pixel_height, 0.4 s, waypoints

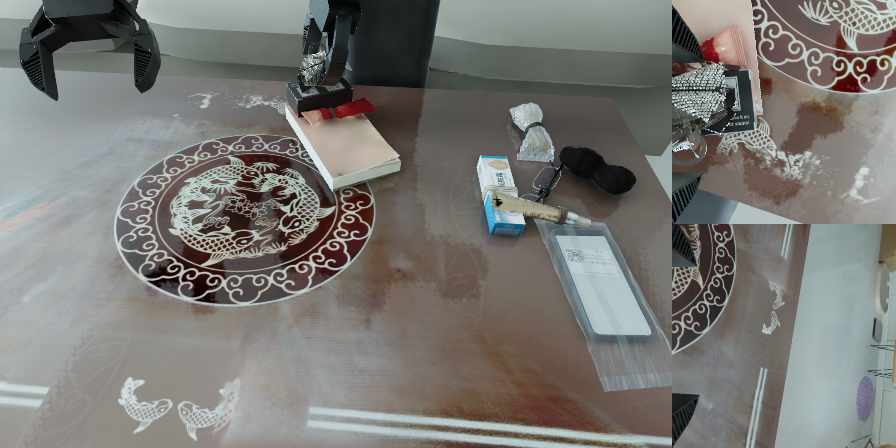R -277 302 453, 15 58 -80, -98 0 -18, 94. L -33 411 715, -27 96 5, -29 -13 95, 86. Camera 493, 0 75 66, 100 -1 0

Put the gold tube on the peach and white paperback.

L316074082501499500506
